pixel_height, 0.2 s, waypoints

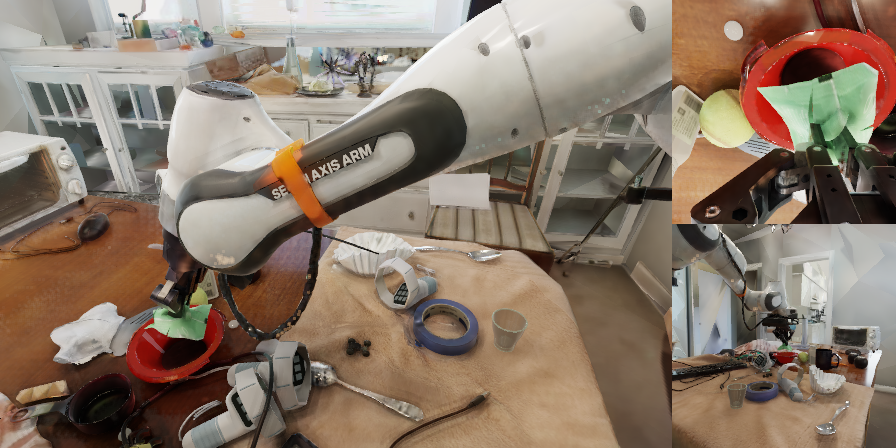R -243 394 423, -36 93 6, -19 -1 -98, 15. Camera 507, -1 51 86, 100 1 0

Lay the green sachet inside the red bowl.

R180308111500500499485
